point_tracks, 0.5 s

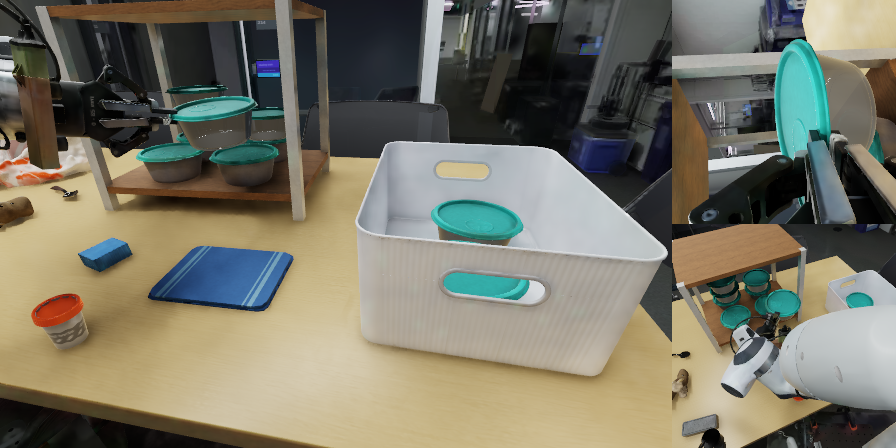R -271 -174 578, 79 -11 60, -15 92 37, 12. Camera 338, -2 -89 -46
0: (76.5, 110.3, 0.506)
1: (167.7, 105.9, 0.572)
2: (168.1, 126.1, 0.584)

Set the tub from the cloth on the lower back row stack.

0: (108.6, 87.8, 0.553)
1: (181.4, 85.7, 0.640)
2: (182.3, 97.5, 0.647)
